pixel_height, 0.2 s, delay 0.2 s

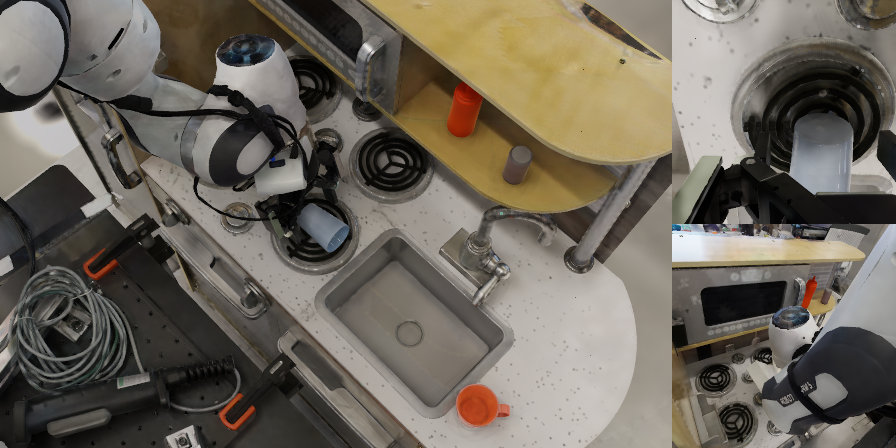R -34 1115 534, 20 97 -17, 66 -1 75, 78. Camera 1155, 0 90 43, 100 0 0

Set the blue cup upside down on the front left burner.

R318224041496501499499
